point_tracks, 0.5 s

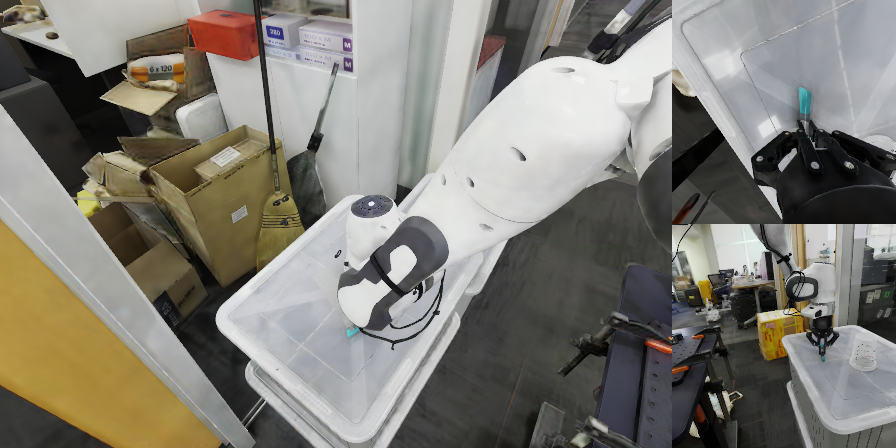R 78 215 800, 6 72 69, -51 -57 64, 15. Camera 729, -5 -72 -70
0: (370.7, 286.4, 0.717)
1: (374.6, 323.7, 0.788)
2: (365.9, 312.1, 0.811)

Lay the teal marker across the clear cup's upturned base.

0: (370.1, 254.5, 0.681)
1: (372.5, 293.7, 0.758)
2: (367.3, 287.3, 0.771)
